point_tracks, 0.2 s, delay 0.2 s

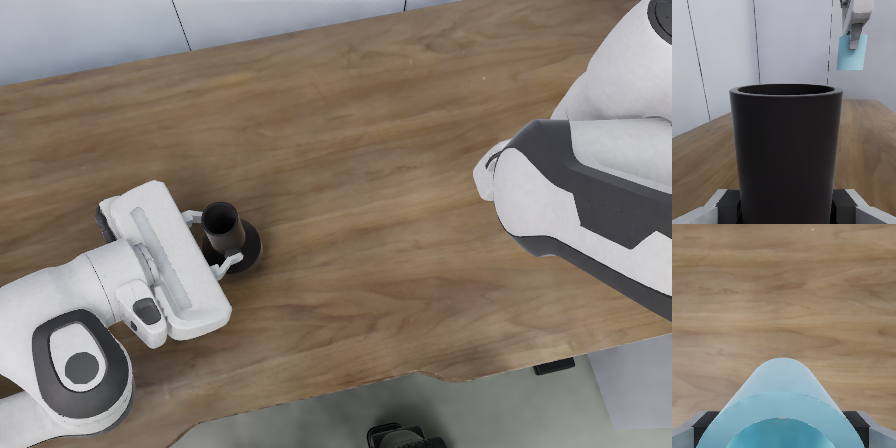R 241 -47 682, -2 32 95, 97 -22 9, 63. L -144 17 778, 82 -36 44, 51 82 -26, 43. Camera 835, 0 -33 -94
0: (599.1, 131.2, 0.568)
1: (518.2, 189.7, 0.678)
2: (588.6, 173.9, 0.685)
10: (130.2, 275.6, 0.725)
11: (233.6, 258.1, 0.770)
12: (210.8, 217.0, 0.786)

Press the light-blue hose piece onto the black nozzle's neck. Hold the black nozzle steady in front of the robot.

0: (538.6, 119.8, 0.555)
1: (486.2, 178.5, 0.666)
2: (522.7, 170.9, 0.669)
10: (167.1, 246.6, 0.752)
11: (261.5, 227.7, 0.796)
12: (256.1, 214.4, 0.802)
